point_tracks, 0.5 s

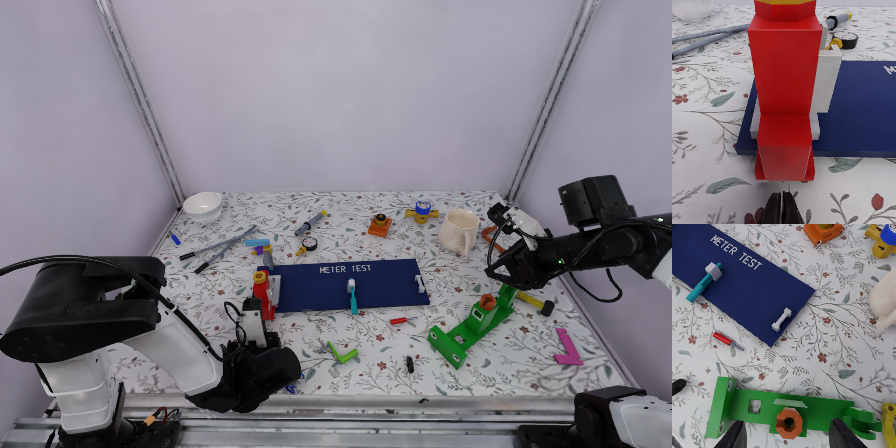R 309 78 608, -43 26 87, 76 -42 50, 47. L -166 230 716, -5 -34 94, 100 -5 4, 0. Camera 660, -2 -77 -64
0: (564.8, 253.9, 0.504)
1: (489.5, 273.8, 0.592)
2: (507.3, 256.5, 0.625)
10: (251.2, 367.9, 0.603)
11: (266.4, 326.9, 0.716)
12: (257.4, 327.4, 0.715)

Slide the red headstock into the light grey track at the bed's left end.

0: (564.3, 253.7, 0.505)
1: (489.1, 273.2, 0.593)
2: (507.2, 255.7, 0.626)
10: (253.7, 360.4, 0.613)
11: (269.2, 321.0, 0.726)
12: (260.3, 321.4, 0.726)
